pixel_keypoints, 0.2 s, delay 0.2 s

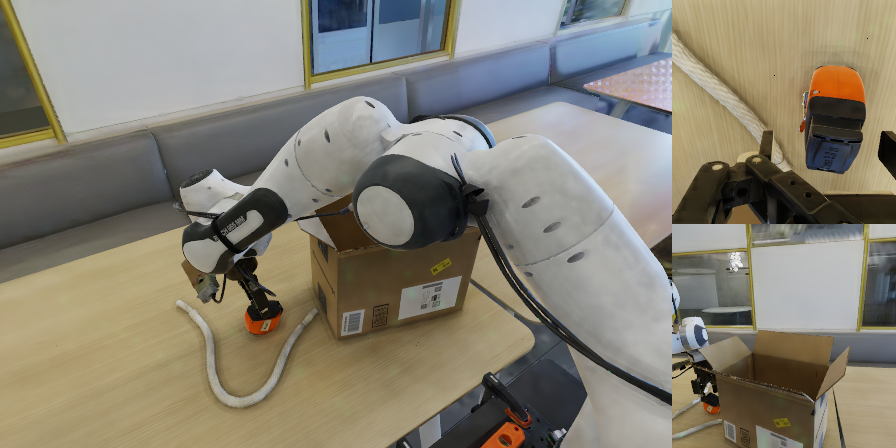R -174 189 961, 24 81 54, -53 -36 77, 74. Camera 790, 0 -82 -58

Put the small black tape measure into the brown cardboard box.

R408575518435649518418613521
